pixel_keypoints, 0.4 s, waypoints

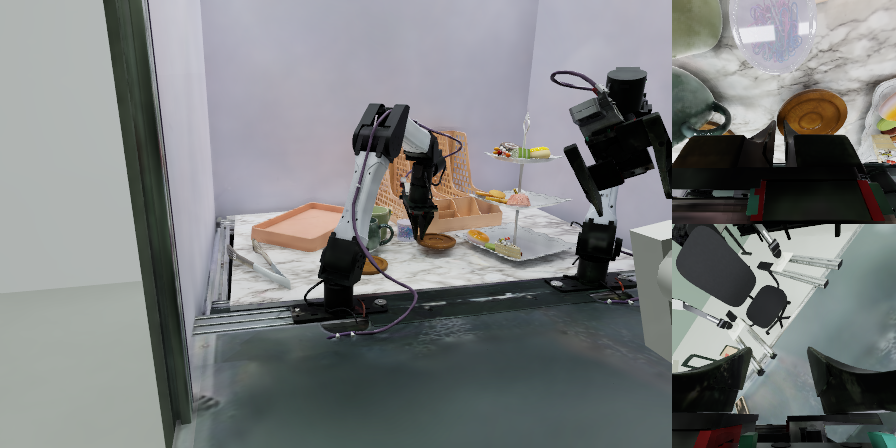R 450 -41 720, -39 58 -71, -73 28 63, 88. L 230 29 1316, -4 88 48, 99 -4 15, 12. Camera 478, 0 -95 -30

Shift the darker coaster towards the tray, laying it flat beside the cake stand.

R788403500833442500754475500 L587470508585526508578527508
